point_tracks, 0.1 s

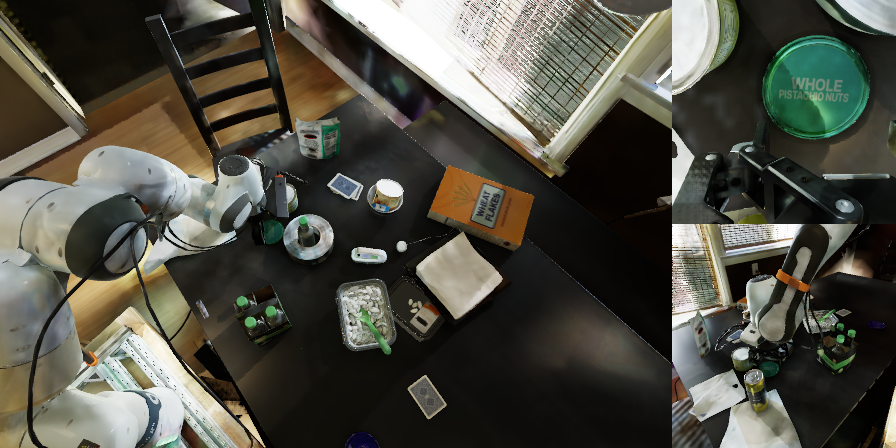R -232 18 1144, 1 45 89, 14 88 -44, 88. Camera 1065, -1 -45 -89
0: (254.2, 211.4, 1.037)
1: (261.4, 214.7, 1.168)
2: (263.1, 245.3, 1.120)

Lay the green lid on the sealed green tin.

0: (255.6, 210.0, 1.042)
1: (262.7, 213.6, 1.174)
2: (264.6, 244.0, 1.125)
